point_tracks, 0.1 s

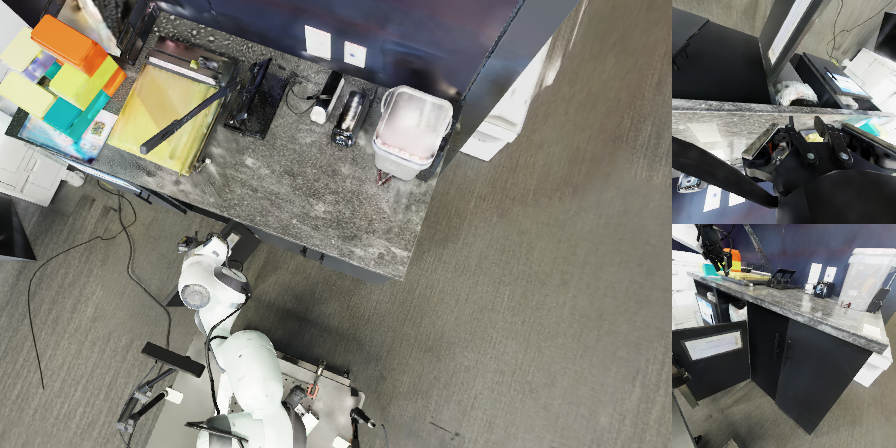R -406 35 1382, -20 -40 89, -97 -3 -23, 39. Camera 1833, 0 -18 -98
0: (201.6, 253.3, 1.275)
1: (214.0, 235.6, 1.389)
2: (194.1, 235.2, 1.375)

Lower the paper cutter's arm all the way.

0: (191.4, 251.6, 1.203)
1: (202.8, 228.1, 1.309)
2: (185.8, 230.9, 1.302)
